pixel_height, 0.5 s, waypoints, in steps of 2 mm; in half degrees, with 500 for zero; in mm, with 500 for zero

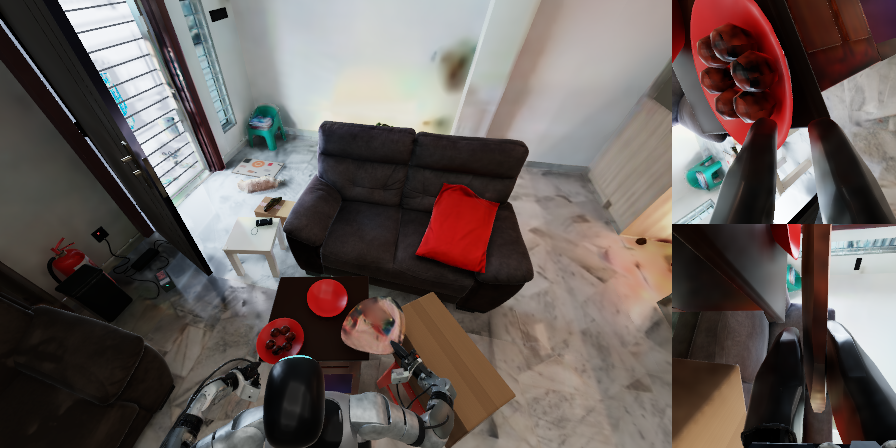R 182 973 359, -61 13 78, -7 -99 11, 11. L -290 985 289, 40 71 58, -39 70 -59, 19. Camera 1808, -1 71 70, 100 2 0

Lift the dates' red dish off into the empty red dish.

R393344417500500500489 L259363404500500500501
